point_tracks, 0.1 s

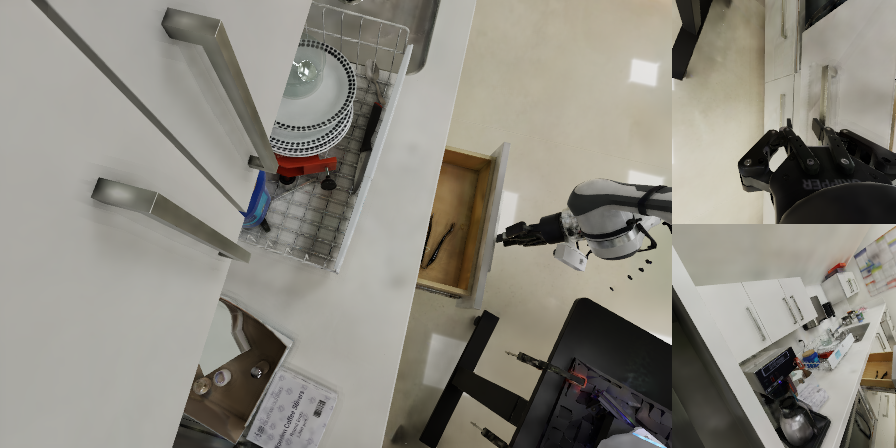R 470 47 1088, -65 25 72, -76 -29 -58, 41. Camera 938, 0 -20 -98
0: (547.6, 230.3, 1.002)
1: (508.7, 243.4, 1.106)
2: (497.6, 237.7, 1.070)

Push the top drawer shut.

0: (524.4, 223.8, 1.017)
1: (488.5, 237.3, 1.122)
2: (476.5, 230.7, 1.088)
